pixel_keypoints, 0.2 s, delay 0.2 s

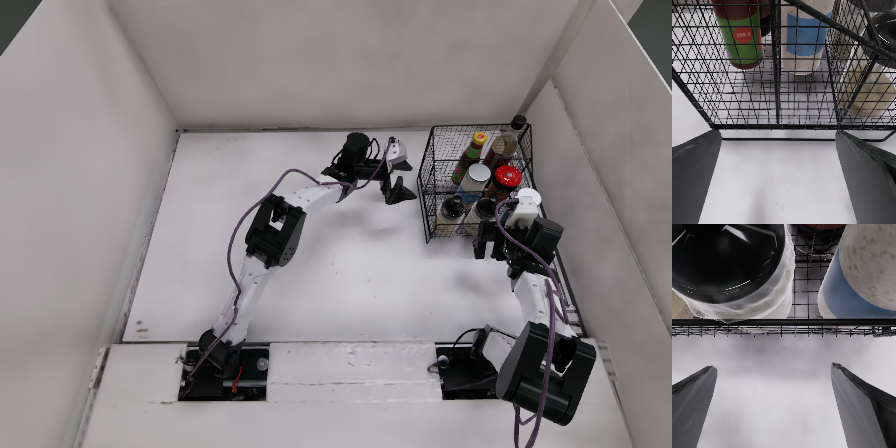R 407 41 956, -4 -41 91, 100 -3 3, 91. L 203 -119 1015, 99 5 13, 2 86 -51, 92. Camera 940, -1 -49 -87

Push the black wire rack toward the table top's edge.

R679546507638505500681501494 L531431500
